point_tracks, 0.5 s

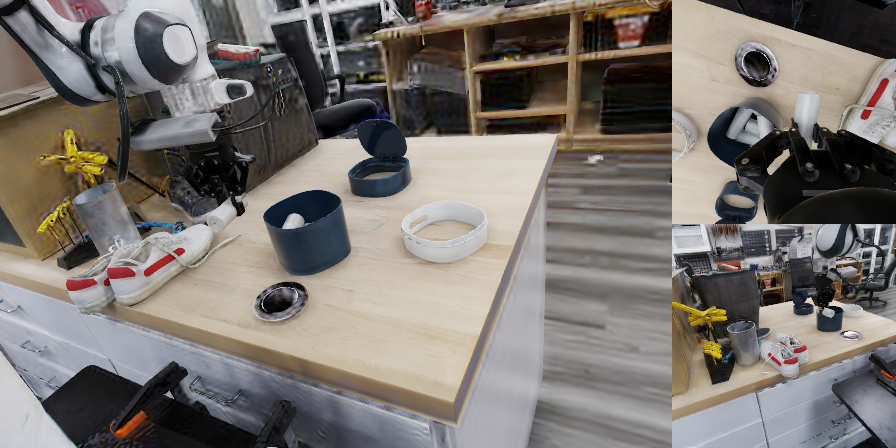R -177 -27 773, 21 87 44, -94 6 34, 23. Camera 431, -21 -86 -47
0: (208.3, 141.1, 0.720)
1: (242.8, 207.5, 0.766)
2: (220.9, 209.2, 0.780)

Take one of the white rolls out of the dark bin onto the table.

0: (181.5, 186.4, 0.722)
1: (212.5, 249.0, 0.775)
2: (202.7, 249.0, 0.783)
